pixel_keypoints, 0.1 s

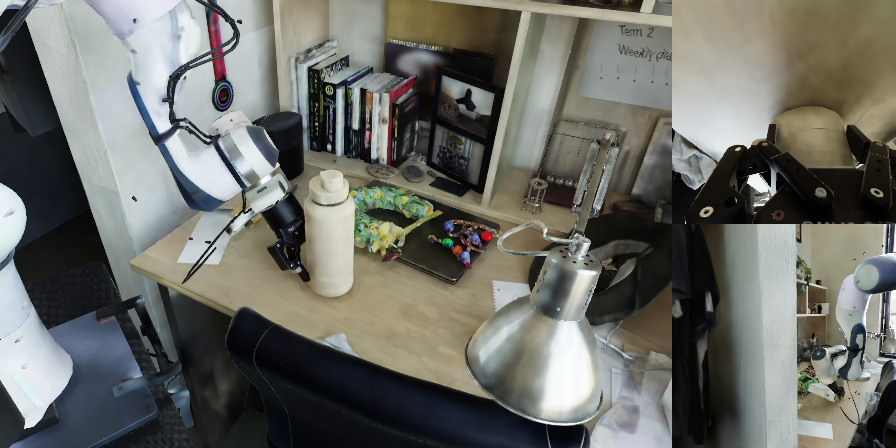R -36 89 1006, 51 82 24, 56 -53 64, 76. Camera 683, 0 -81 -58

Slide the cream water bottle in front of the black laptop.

R450490489466587488495543492
